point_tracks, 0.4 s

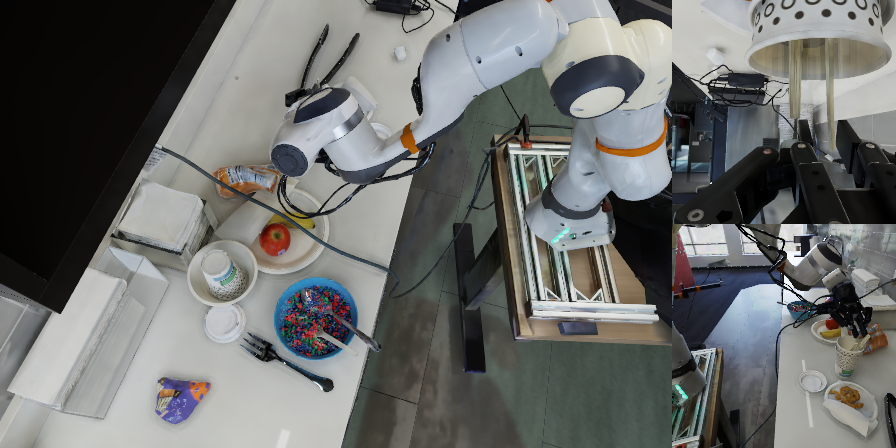R -34 -311 1092, 14 -59 80, -99 -12 9, 25. Camera 1027, -1 -45 -90
0: (311.8, 110.6, 0.997)
1: (330.8, 91.0, 1.090)
2: (311.8, 89.1, 1.094)

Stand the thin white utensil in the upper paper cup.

0: (312.0, 113.0, 1.000)
1: (331.2, 94.0, 1.095)
2: (310.1, 92.0, 1.098)
